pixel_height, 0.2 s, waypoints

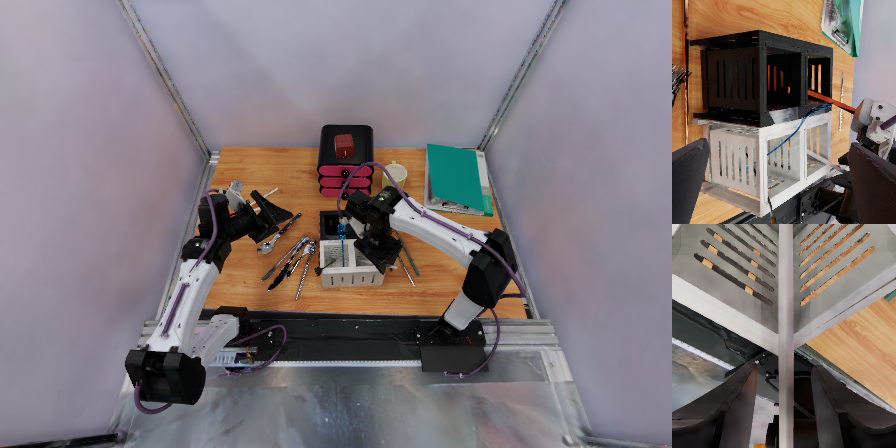R 121 789 341, -2 100 -6, 71 5 70, 33. L -168 708 441, 59 43 69, 58 -81 0, 84. Camera 943, -2 86 52, 100 2 0

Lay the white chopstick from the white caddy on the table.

R386266154499500499501 L281221234500500500500
